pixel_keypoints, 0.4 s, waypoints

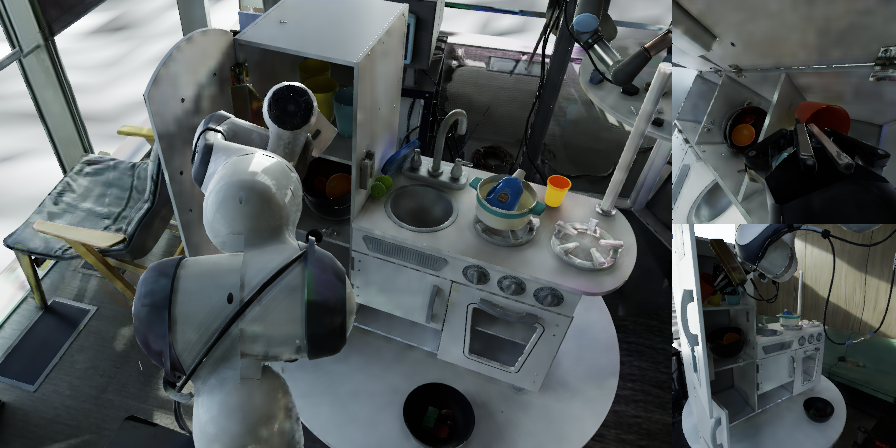R -100 -216 1168, -12 -11 99, -8 -99 -12, 5. Camera 853, 0 -73 -69

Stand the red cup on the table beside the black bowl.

R455343492453357492452343493
